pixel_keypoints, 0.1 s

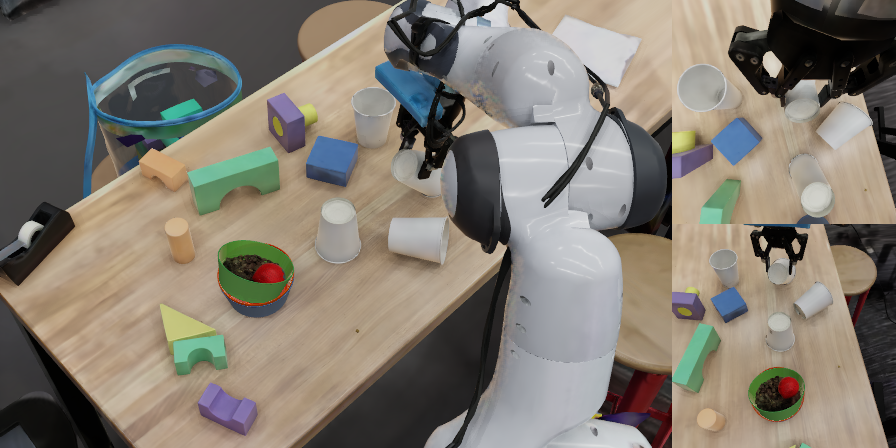R 131 -102 1417, -26 73 63, 49 66 -57, 59. Camera 1130, 0 -63 -78

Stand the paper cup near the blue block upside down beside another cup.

R597316512549385496573424498
